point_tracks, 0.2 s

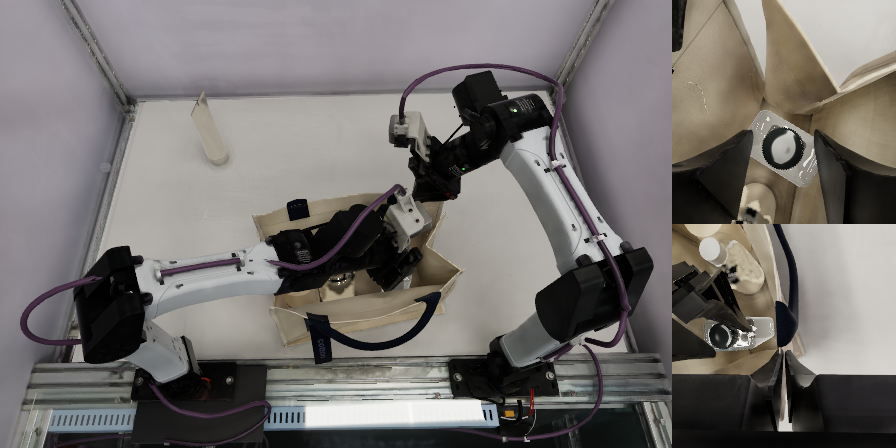R 139 -49 827, -68 33 65, 17 -80 58, 4. L 121 56 843, 79 -10 60, 44 78 -45, 55. Camera 946, -3 -49 -87
0: (474.6, 168.5, 0.748)
1: (414.5, 201.4, 0.820)
2: (415.5, 190.9, 0.834)
10: (351.9, 265.2, 0.771)
11: (414.3, 272.6, 0.826)
12: (393.2, 238.6, 0.860)

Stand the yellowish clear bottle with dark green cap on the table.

0: (474.6, 168.5, 0.748)
1: (414.6, 200.6, 0.821)
2: (415.4, 191.9, 0.833)
10: (351.3, 265.8, 0.773)
11: (412.3, 272.7, 0.831)
12: (392.4, 240.7, 0.863)
